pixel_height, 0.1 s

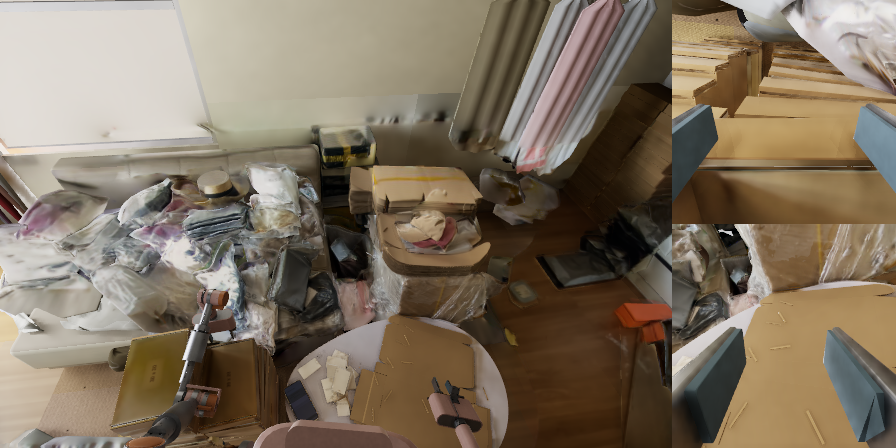R 381 1192 404, -4 47 88, 96 27 -10, 44. L -458 1294 618, 1 100 -4, 98 0 21, 78. Camera 1428, 1 71 70, 100 -1 0

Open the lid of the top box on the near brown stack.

R424383231488500529482 L224342117499501501500
